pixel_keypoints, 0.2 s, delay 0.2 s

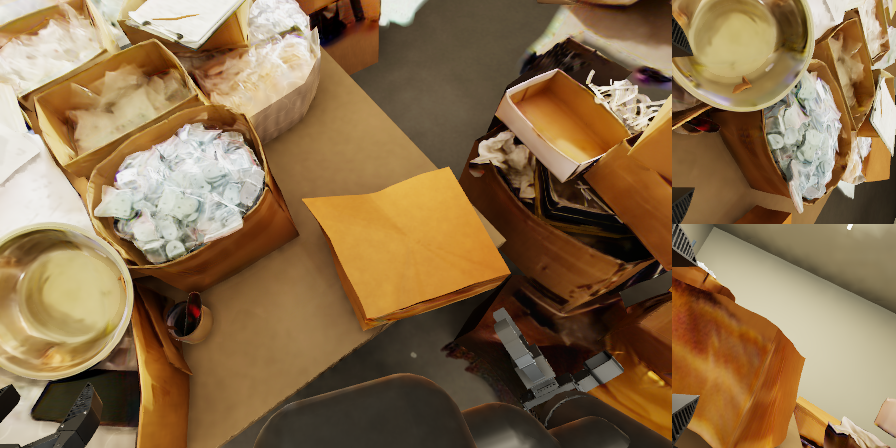R 301 163 735, -51 -83 20, 35 0 94, 94. L -339 194 475, 3 -48 88, 100 -6 -6, 94. Camera 854, -8 -41 -91

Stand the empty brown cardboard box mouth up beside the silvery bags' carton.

R660725556640648537628632540
